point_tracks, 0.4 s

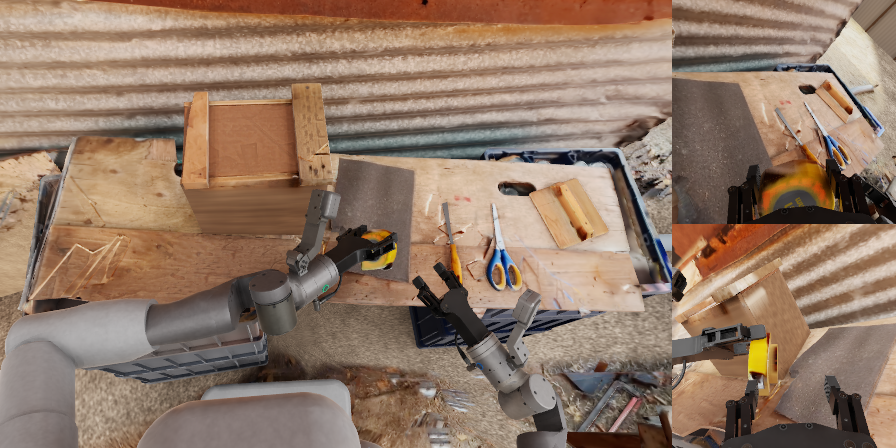R 173 95 804, -57 -78 26, 68 -28 67, 63. L 76 19 812, 67 -39 64, 73 19 -65, 63. Camera 889, 12 -40 -91
0: (473.0, 330.9, 0.774)
1: (417.6, 284.4, 0.777)
2: (441.9, 268.0, 0.832)
10: (333.7, 263.3, 0.736)
11: (395.6, 239.2, 0.785)
12: (359.7, 229.8, 0.840)

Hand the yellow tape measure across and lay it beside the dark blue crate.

0: (465.7, 321.5, 0.776)
1: (410.0, 275.9, 0.778)
2: (434.9, 259.4, 0.835)
10: (365.8, 262.0, 0.738)
11: (413.9, 230.3, 0.798)
12: (395.6, 228.5, 0.827)
